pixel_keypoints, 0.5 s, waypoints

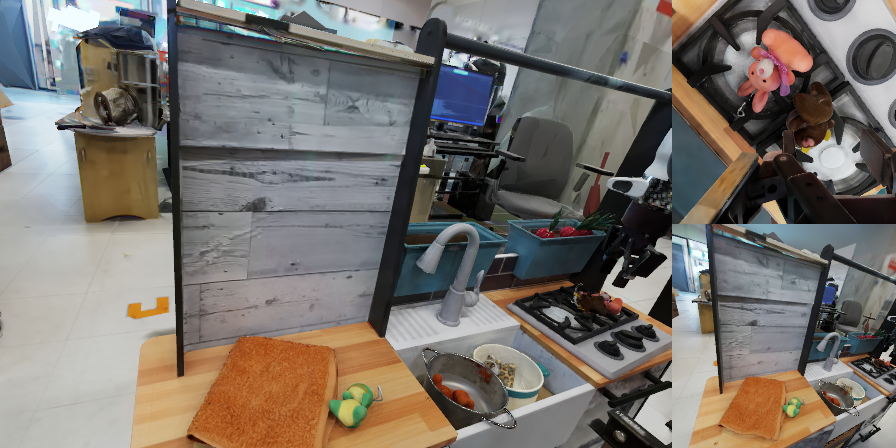R 593 112 733, -17 89 42, -18 39 -90, 53. Camera 525, 14 -92 -37

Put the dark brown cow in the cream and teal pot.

R785551547746601551769638534
